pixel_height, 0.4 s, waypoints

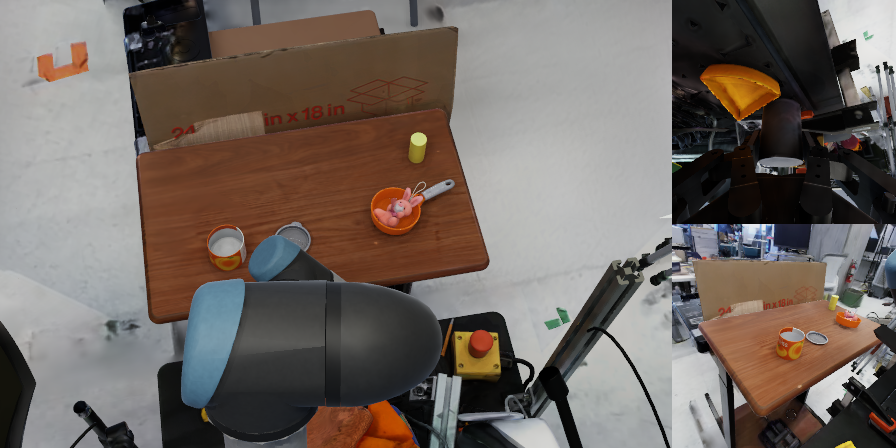R 99 1321 495, 67 71 -22, 30 0 95, 40. Camera 1364, 0 88 48, 100 0 0

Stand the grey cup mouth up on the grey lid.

R398342068503501505484
